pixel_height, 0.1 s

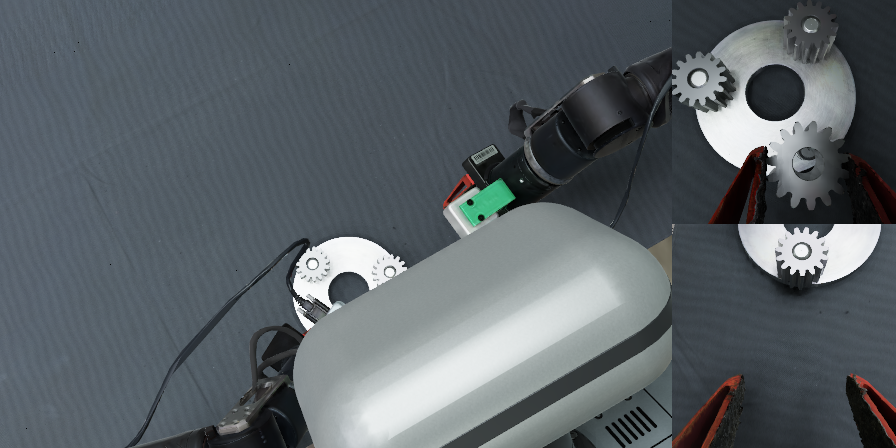R 157 962 155, -46 83 -32, -56 1 83, 55. L -1 966 15, 33 82 46, 81 0 -58, 42. Camera 1031, 0 99 16, 100 0 0

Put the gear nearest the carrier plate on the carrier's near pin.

R474220070500499501501 L335342064501500499487
